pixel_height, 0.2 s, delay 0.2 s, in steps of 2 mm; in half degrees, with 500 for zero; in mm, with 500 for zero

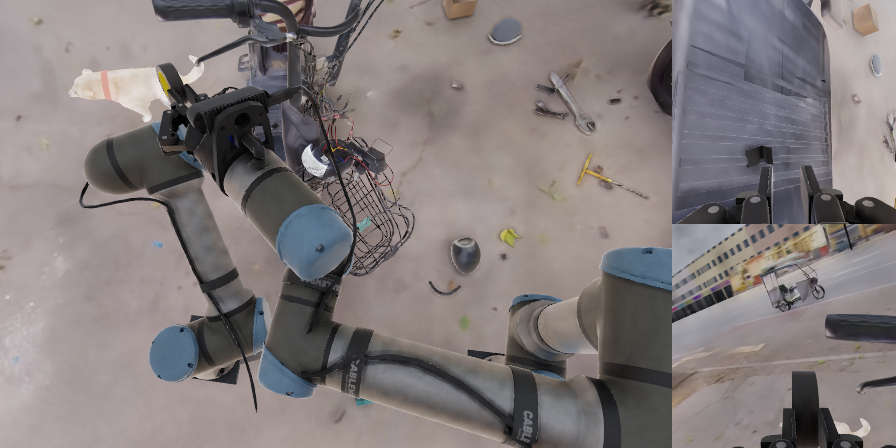R -239 401 313, -64 13 76, 75 33 58, 18. L -344 1110 748, 59 67 46, 71 -70 11, 22. Camera 1489, -6 95 30, 100 6 0

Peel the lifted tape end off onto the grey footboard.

R176100543507496483482 L262121190500500500501
